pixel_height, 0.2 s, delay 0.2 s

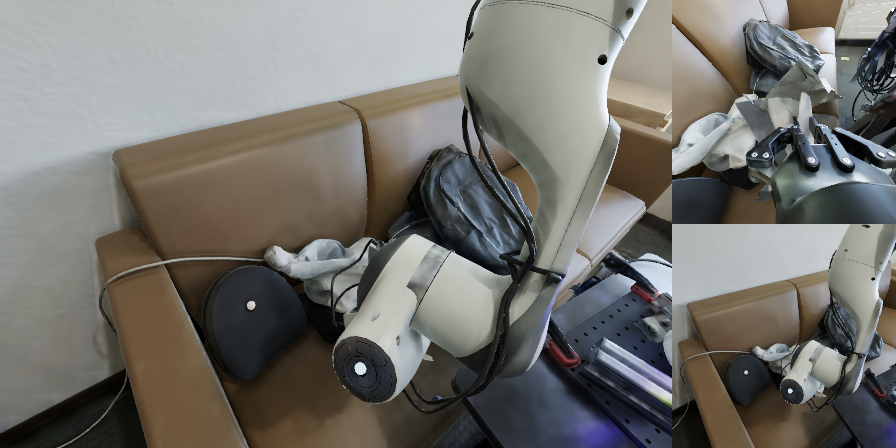R 201 512 363, 45 58 67, 78 10 -61, 24. Camera 754, 4 66 75, 100 -5 0

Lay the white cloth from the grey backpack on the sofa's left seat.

R419307218503500501476
